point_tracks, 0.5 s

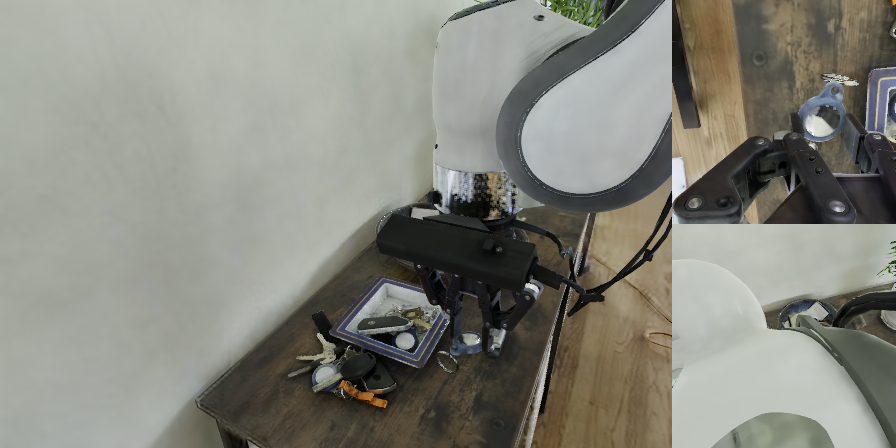R 160 130 494, 10 89 44, -77 -20 60, 35. Camera 427, -8 -89 -45
0: (475.2, 246.1, 0.441)
1: (494.1, 343.0, 0.477)
2: (449.3, 326.2, 0.510)

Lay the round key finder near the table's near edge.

0: (484.9, 286.2, 0.437)
1: (485.1, 374.2, 0.484)
2: (468.4, 366.6, 0.496)
